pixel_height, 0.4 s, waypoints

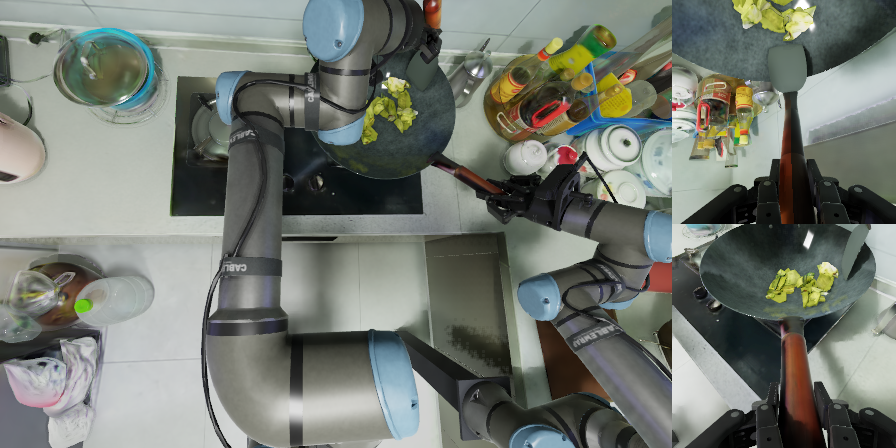R 428 628 182, -47 74 47, 71 1 70, 37. L 233 473 459, 67 52 53, -58 -8 81, 28. Camera 848, 10 98 14, 99 -10 0

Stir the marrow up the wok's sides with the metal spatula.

R486189219500500500463 L407054336498500499472
